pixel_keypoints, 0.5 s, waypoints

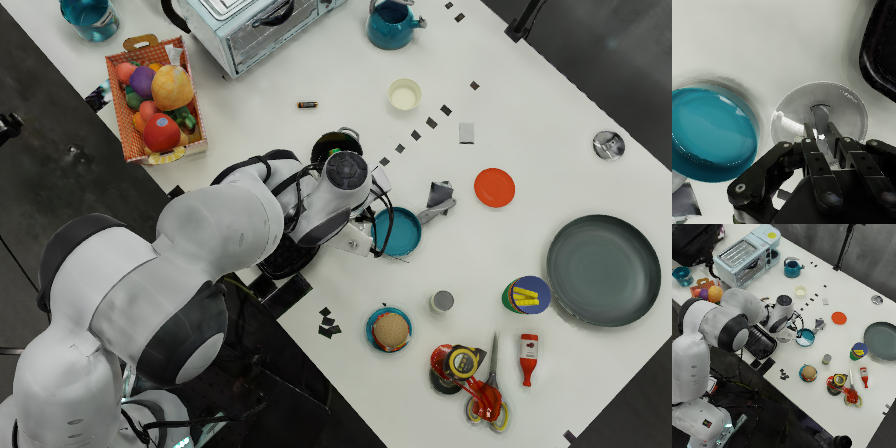R 18 -17 1191, 0 21 98, -96 -29 6, 19. Camera 1179, 0 -23 -97

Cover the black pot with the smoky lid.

R509469501518496500499487501
